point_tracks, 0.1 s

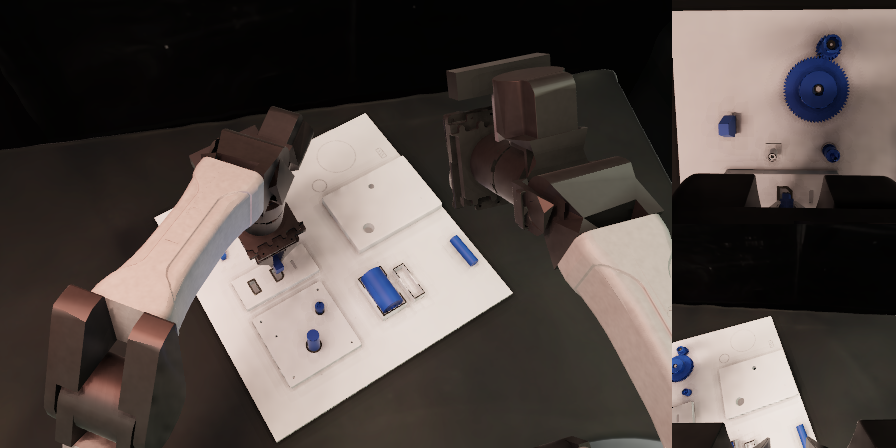R 153 -51 707, -17 -31 93, 97 -22 11, 31. L -85 49 841, -14 27 95, 85 -46 25, 9. Camera 809, 0 -49 -87
0: (513.9, 210.1, 0.595)
1: (447.2, 184.9, 0.705)
2: (488.4, 175.8, 0.710)
10: (278.2, 237.8, 0.727)
11: (283.5, 254.7, 0.845)
12: (264.8, 264.7, 0.837)

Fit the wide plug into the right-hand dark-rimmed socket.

0: (514.7, 208.5, 0.595)
1: (448.2, 183.6, 0.704)
2: (489.2, 174.5, 0.710)
10: (277.3, 237.6, 0.727)
11: (279.6, 256.5, 0.844)
12: (266.9, 263.3, 0.839)
